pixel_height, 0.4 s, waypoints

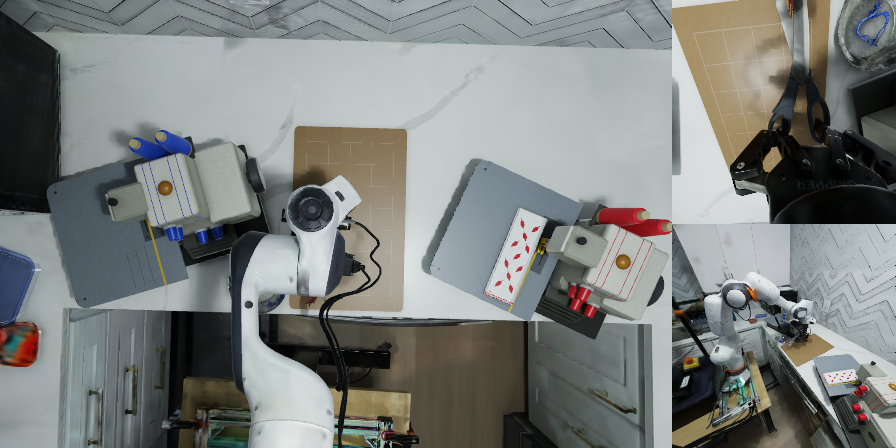R -37 1089 39, 0 100 -2, -99 0 13, 54. Camera 1147, 0 100 3, 100 0 0

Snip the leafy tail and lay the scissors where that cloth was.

R317223018503502501460
